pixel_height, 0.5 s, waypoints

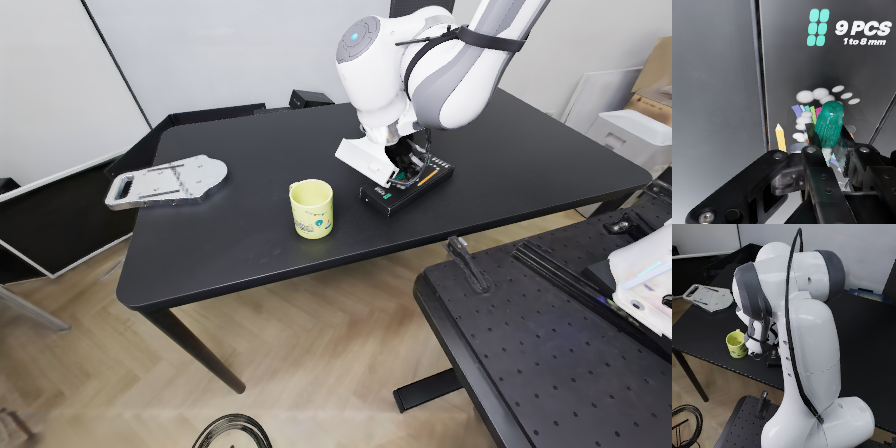R 161 397 535, 39 87 30, -63 2 78, 17. Camera 454, -1 73 68, 100 1 0

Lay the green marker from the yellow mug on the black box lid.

R405175049500501503514
